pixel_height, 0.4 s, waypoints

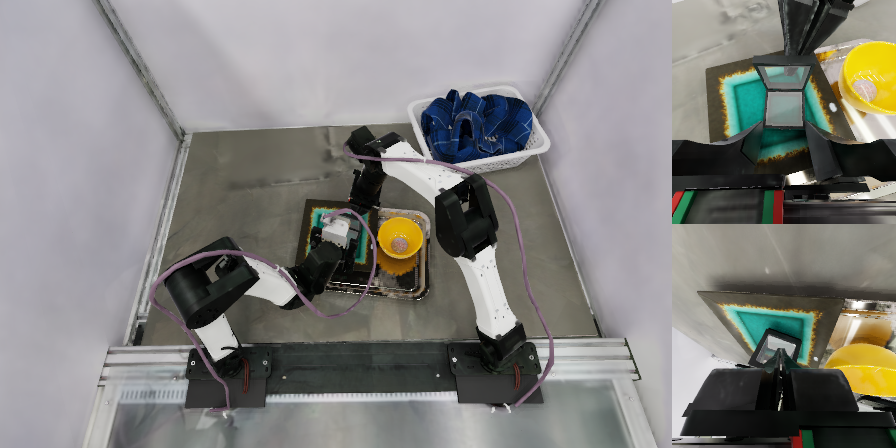R 4 869 530, -30 95 2, 93 29 -23, 0. L -37 902 454, 32 41 85, 93 1 -36, 68. Camera 938, -5 86 50, 100 5 0

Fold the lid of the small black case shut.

R354216084504502501500 L340246037500500500498
